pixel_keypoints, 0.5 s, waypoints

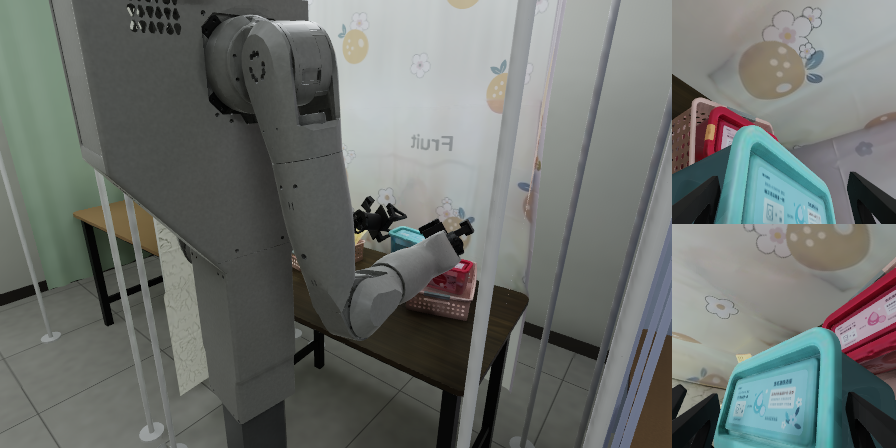R 314 47 1282, 8 -8 99, 49 87 3, 78. L 210 1 1372, 85 7 51, 42 -67 -61, 78. Base. Head 0 62. Camera 723, 0 -94 -34

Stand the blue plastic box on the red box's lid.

R626522533615498530628534527 L557495512591480518573512519 B500500500
